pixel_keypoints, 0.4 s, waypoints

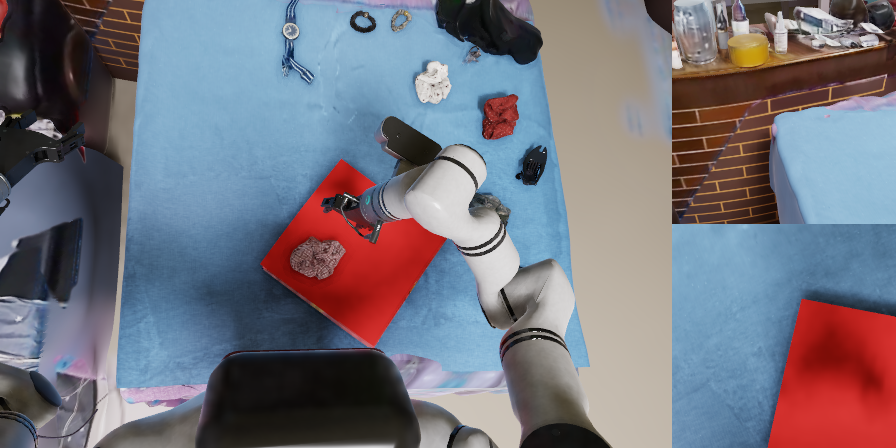R 16 -15 761, -33 9 94, 86 43 26, 62. L -413 -143 624, 10 -66 74, 97 24 9, 64. Camera 861, 12 -21 -97

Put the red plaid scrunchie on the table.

R532474501484471500525505501
